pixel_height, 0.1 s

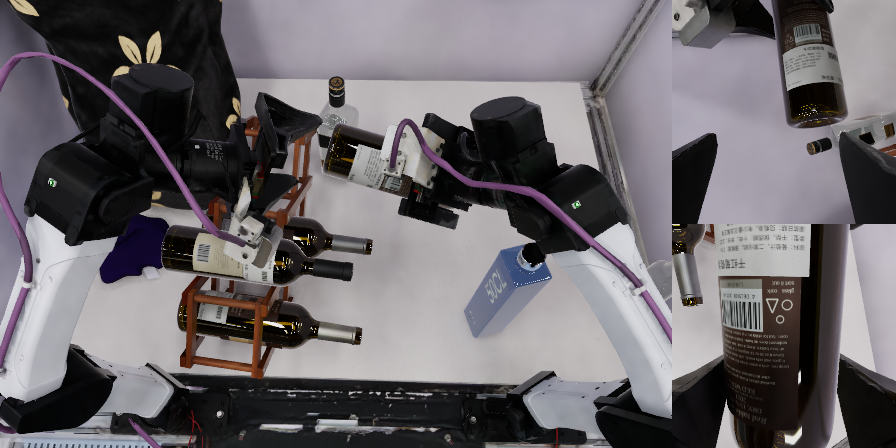R 109 633 397, -60 60 52, 28 -46 84, 74. L -52 523 358, 89 42 17, -36 88 -30, 84. Camera 981, -2 89 45, 100 2 0

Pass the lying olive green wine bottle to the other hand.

R426163383513499507459 L302148467502499498501
